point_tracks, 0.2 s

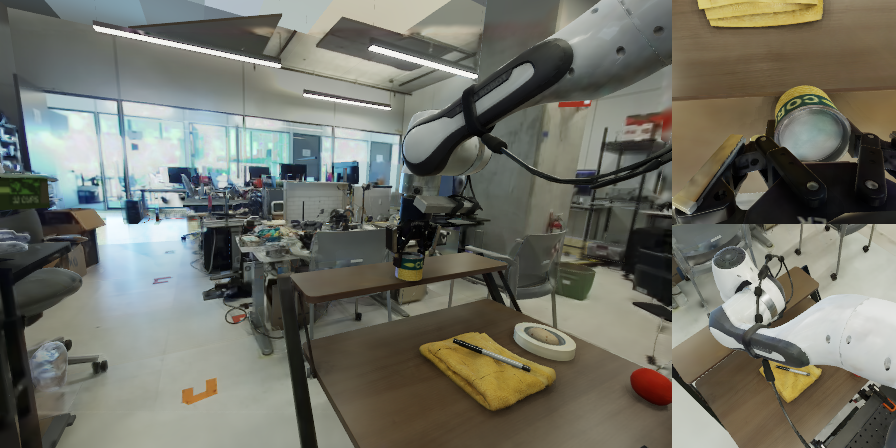R 178 96 677, -6 97 25, -92 4 -40, 65. Camera 368, 3 -98 -17
0: (415.3, 215.3, 0.648)
1: (422.4, 261.4, 0.694)
2: (394.3, 264.7, 0.661)

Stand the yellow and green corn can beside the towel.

0: (415.2, 214.0, 0.647)
1: (415.8, 261.0, 0.685)
2: (400.9, 262.7, 0.668)
